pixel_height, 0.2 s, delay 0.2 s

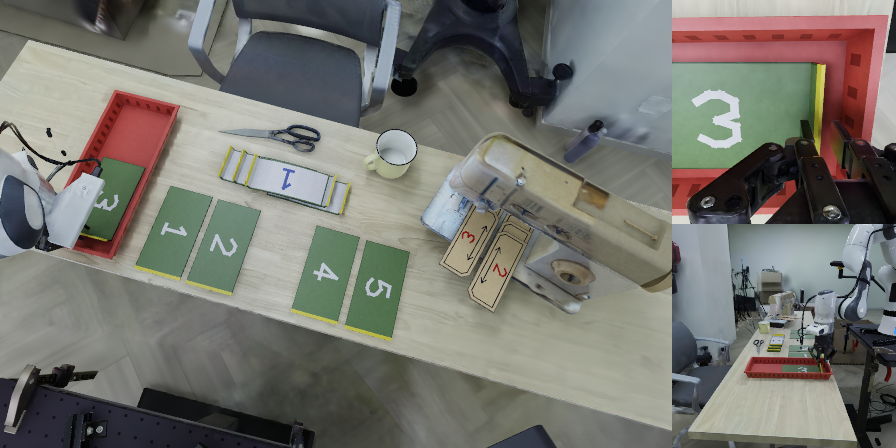R -493 867 275, 0 100 -1, -25 -1 -97, 22. Camera 910, 6 94 33, 100 -6 0

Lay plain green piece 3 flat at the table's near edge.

R084232028500500500501
